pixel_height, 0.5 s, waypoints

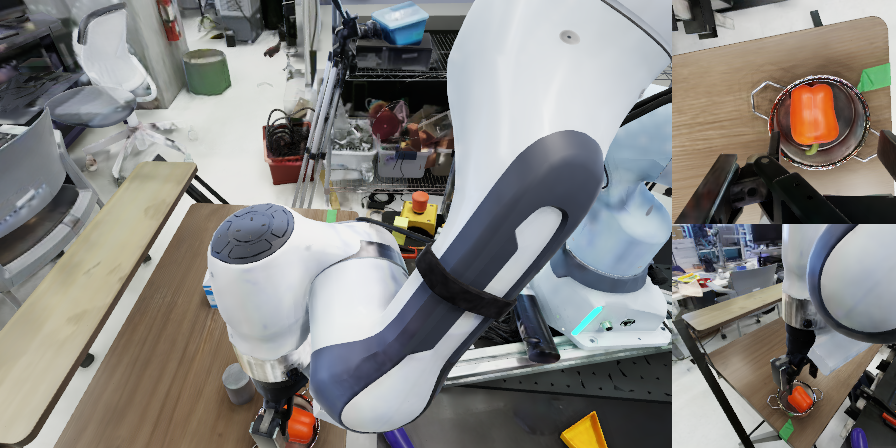R -63 554 221, 1 100 -1, -25 0 -97, 72. Camera 626, 0 67 74, 100 0 0

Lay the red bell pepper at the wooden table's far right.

R289408064501500501501
